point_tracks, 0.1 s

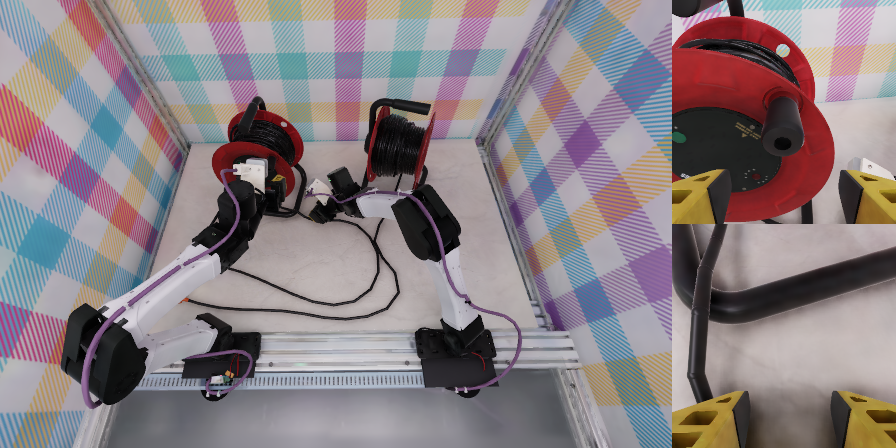R -66 -51 1006, -64 9 76, 45 -76 46, 44. L -178 -116 766, 11 -70 70, 99 10 -6, 57. Camera 858, -1 -50 -86
0: (339.6, 203.8, 0.914)
1: (311.6, 215.9, 0.991)
2: (320.8, 201.7, 1.021)
10: (251.5, 209.8, 0.681)
11: (280.9, 179.6, 0.764)
12: (251.2, 176.9, 0.768)

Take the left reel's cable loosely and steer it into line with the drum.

0: (339.6, 198.3, 0.870)
1: (309.3, 212.3, 0.945)
2: (320.3, 195.0, 0.978)
10: (251.4, 209.8, 0.681)
11: (281.0, 179.6, 0.764)
12: (250.9, 177.0, 0.768)
